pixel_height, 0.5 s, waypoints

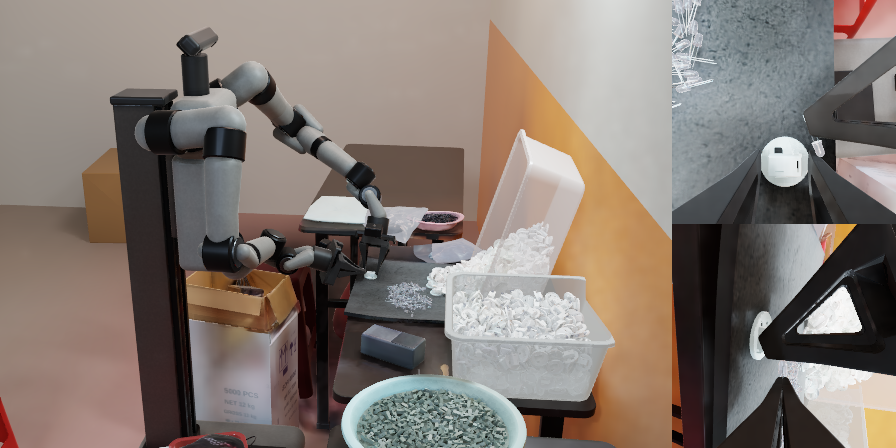R 63 790 1820, 93 35 13, 35 -94 5, 0. L 90 798 1847, -14 87 -46, -98 -7 17, 30. Camera 830, 0 34 94, 100 0 0

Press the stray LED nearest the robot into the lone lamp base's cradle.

R363269046500500501500 L372269034499500499499
